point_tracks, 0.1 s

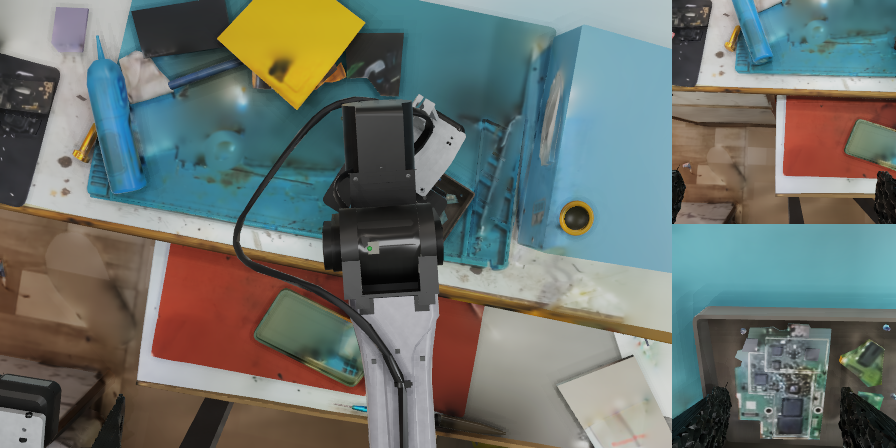R 53 -41 779, 9 -23 97, 85 53 5, 55. L -217 138 575, 9 -60 79, 98 17 2, 94. Camera 852, -2 14 -99
0: (383.8, 209.2, 0.663)
1: (356.4, 166.3, 0.778)
2: (416.6, 204.0, 0.781)
10: (-16.2, 548.3, 0.479)
11: (129.2, 414.4, 0.576)
12: (-16.1, 389.3, 0.574)

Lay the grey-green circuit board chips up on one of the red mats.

0: (382.6, 208.6, 0.667)
1: (355.2, 164.8, 0.781)
2: (415.9, 202.8, 0.785)
